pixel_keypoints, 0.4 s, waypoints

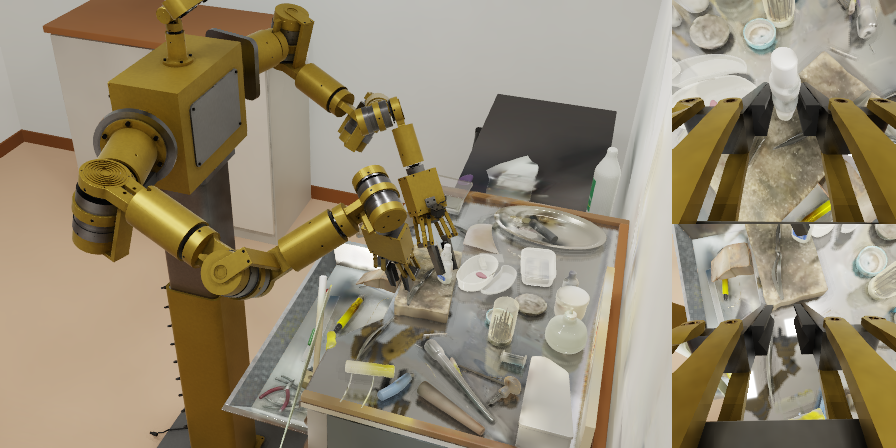R 139 122 1691, 21 53 82, 87 28 -40, 22. L 252 97 1830, 30 95 4, -86 29 -42, 22. Camera 1190, 0 -83 -56

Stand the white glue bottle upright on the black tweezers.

R556544500555580501575591499 L593493502599573501619561505
